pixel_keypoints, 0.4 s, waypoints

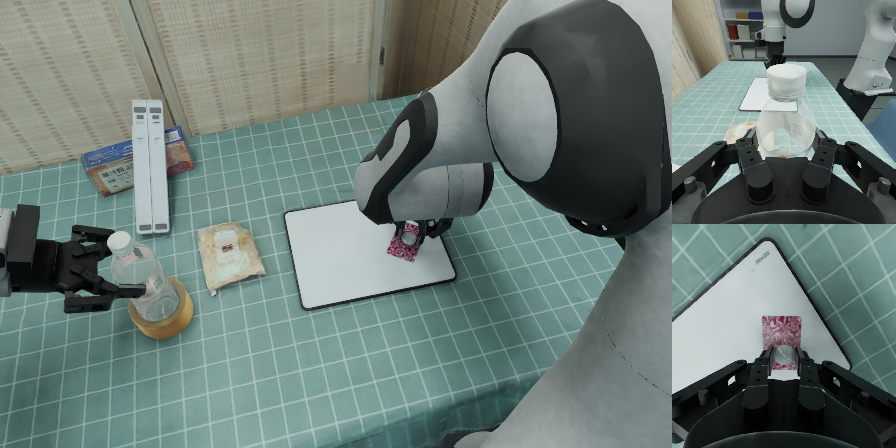R 142 19 907, -2 58 82, 92 33 -22, 27. L -304 70 724, 88 9 48, 23 79 -56, 62. Camera 803, 1 -56 -83

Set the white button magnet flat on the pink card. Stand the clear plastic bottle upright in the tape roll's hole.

R582459517567513513577517520 L217571526305593539305558506
